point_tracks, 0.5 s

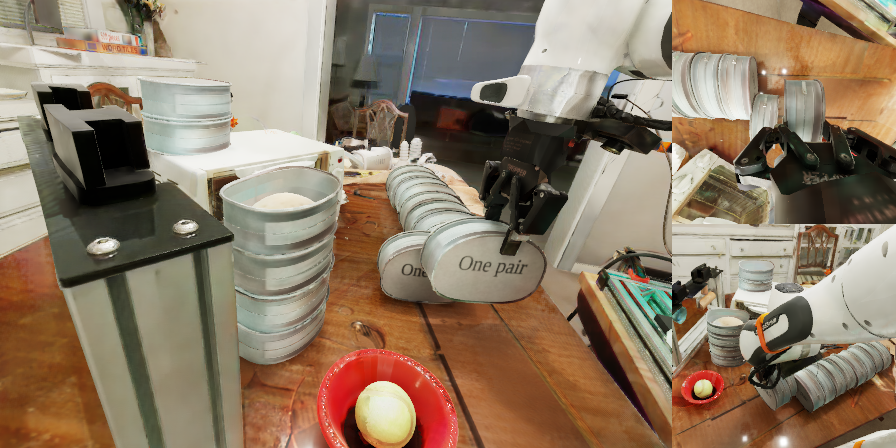R 232 20 465, -12 89 43, 7 44 -89, 56. Camera 363, 10 -89 -44
0: (529.9, 155.1, 0.413)
1: (485.3, 226.0, 0.499)
2: (513.1, 251.7, 0.431)

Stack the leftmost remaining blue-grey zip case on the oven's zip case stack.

0: (533.7, 148.7, 0.410)
1: (497.0, 227.3, 0.478)
2: (510.3, 239.2, 0.445)
